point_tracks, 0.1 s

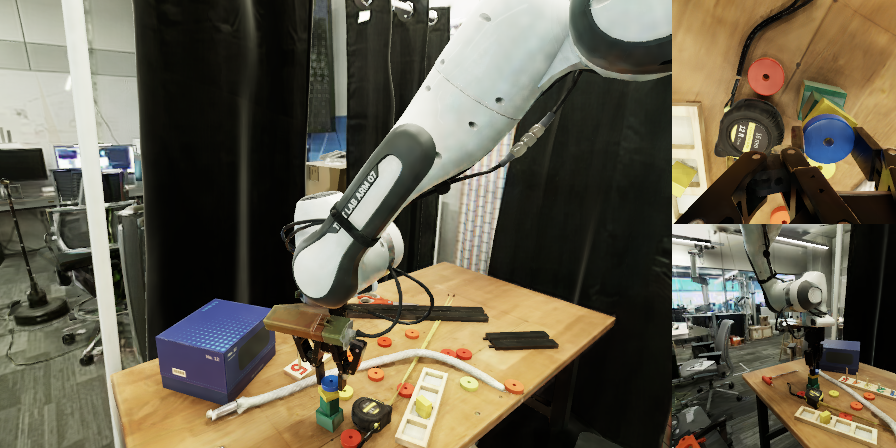R -9 286 670, 5 97 25, -90 -6 43, 36. Camera 531, -1 -97 -25
0: (327.7, 321.0, 0.641)
1: (345.1, 384.2, 0.658)
2: (317.9, 376.6, 0.682)

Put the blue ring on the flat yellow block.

0: (327.6, 322.3, 0.638)
1: (334.0, 383.6, 0.663)
2: (324.1, 380.4, 0.672)
